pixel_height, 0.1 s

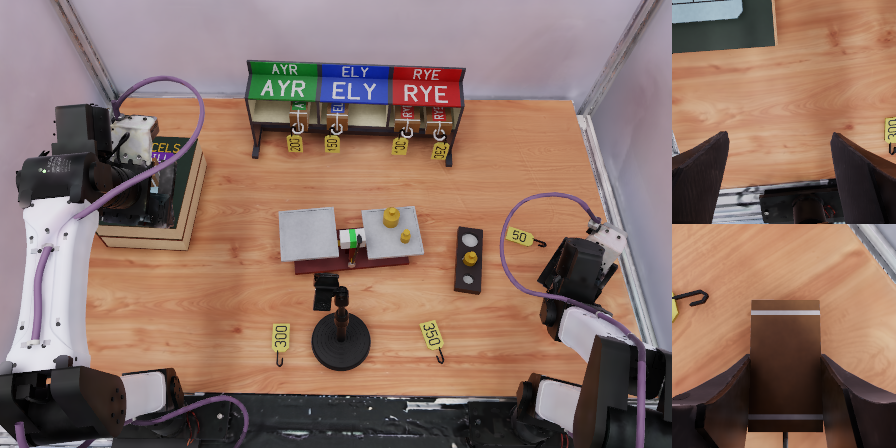R 447 924 421, 51 57 64, 79 -3 -61, 46. L -305 718 437, 6 86 51, 99 1 -13, 74. Camera 965, 0 86 50, 100 0 0

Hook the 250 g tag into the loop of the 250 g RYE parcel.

R573272054502501502487 L146214247500500500499
